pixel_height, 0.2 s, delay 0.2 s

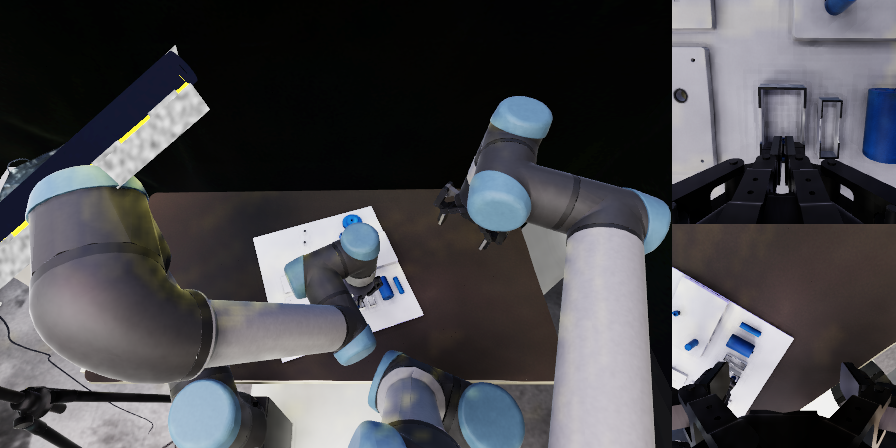R 251 625 414, -3 100 -1, 76 1 -66, 85. L 44 884 380, 1 100 0, 95 -1 31, 3. Camera 934, -1 82 57, 100 1 0

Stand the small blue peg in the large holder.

R462233309 L357300045500500500497
